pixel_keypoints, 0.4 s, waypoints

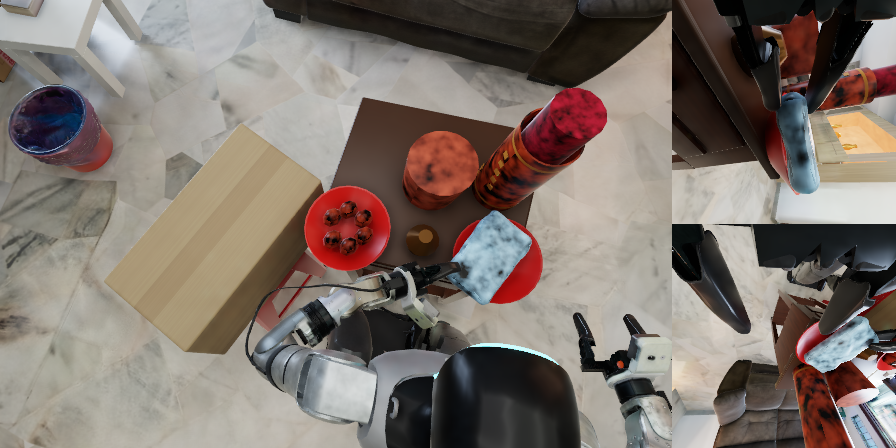R 443 160 707, 0 -75 66, -100 0 0, 78. L 212 87 808, 91 -21 35, 26 -36 -90, 27. Camera 1609, -1 -26 -96

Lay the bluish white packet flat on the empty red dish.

R798753500795644500734644500 L560591493618565505613569475
